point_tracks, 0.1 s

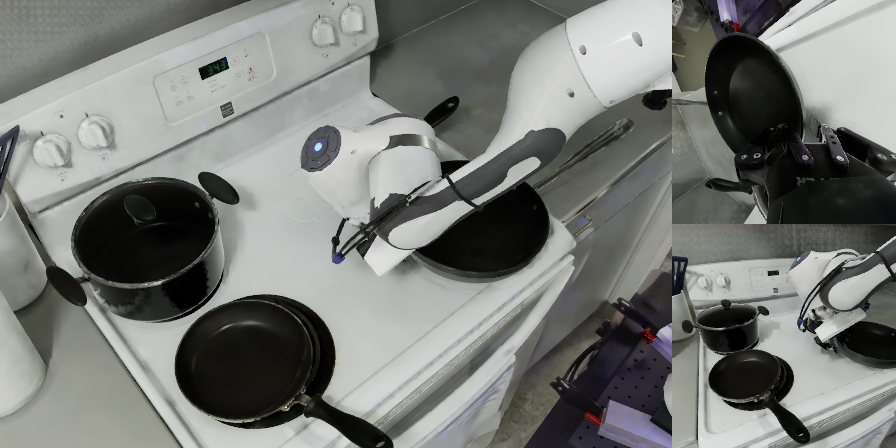R 129 41 1125, 44 41 80, -76 64 10, 40. Camera 895, 0 -67 -75
0: (383.7, 218.8, 1.029)
1: (423.9, 236.4, 1.122)
2: (397.0, 258.3, 1.128)

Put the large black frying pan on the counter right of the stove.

0: (383.7, 218.8, 1.029)
1: (415.0, 243.7, 1.124)
2: (405.9, 251.1, 1.126)
